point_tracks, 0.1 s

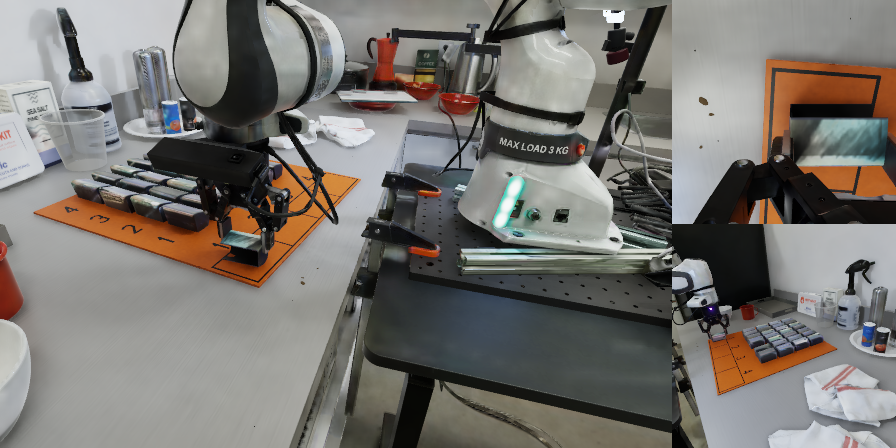R -135 27 581, -5 86 50, -94 -21 27, 64. Camera 350, 5 -87 -50
0: (241.2, 167.1, 0.521)
1: (271.8, 248.2, 0.570)
2: (222.6, 235.7, 0.592)

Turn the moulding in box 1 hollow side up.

0: (250.2, 156.4, 0.535)
1: (267.6, 242.3, 0.563)
2: (225.3, 231.6, 0.583)
